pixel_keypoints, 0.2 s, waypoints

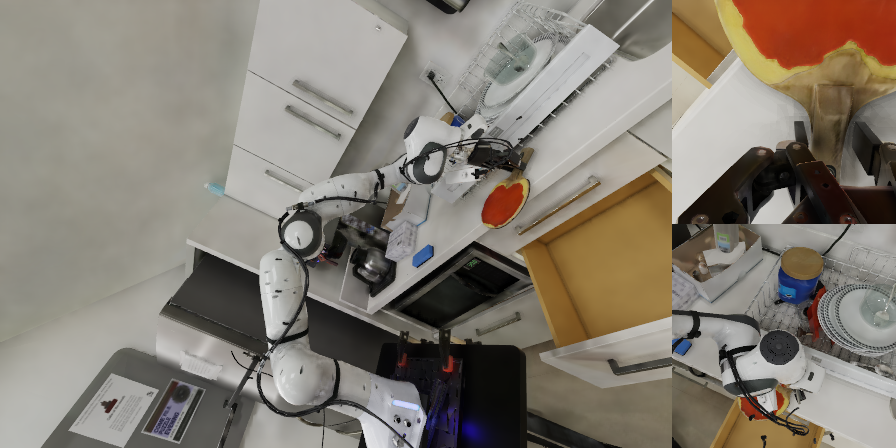R 530 -167 794, 95 29 15, -14 -7 99, 39. Camera 542, -89 -43 -15

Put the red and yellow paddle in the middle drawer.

R637391494676408520671411471
